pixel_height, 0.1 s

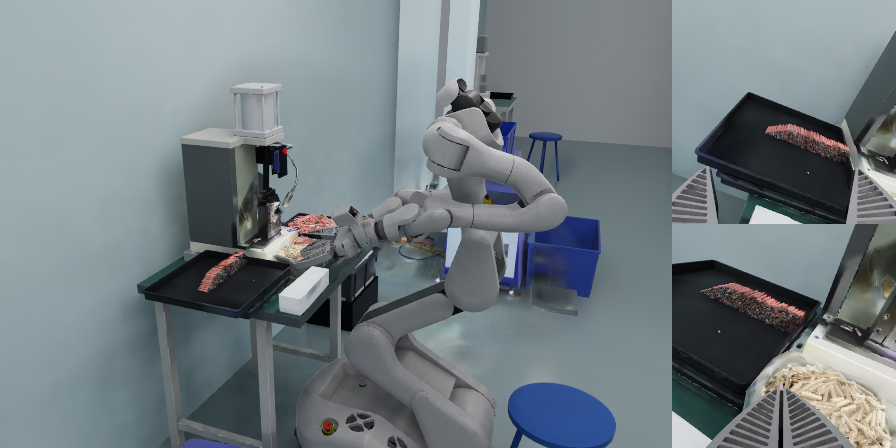R -106 771 1831, -89 46 6, -5 -23 97, 0. L -90 645 1554, -86 38 35, 23 -33 92, 119. Camera 825, 0 34 94, 100 0 0

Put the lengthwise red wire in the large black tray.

R304251061500500500501
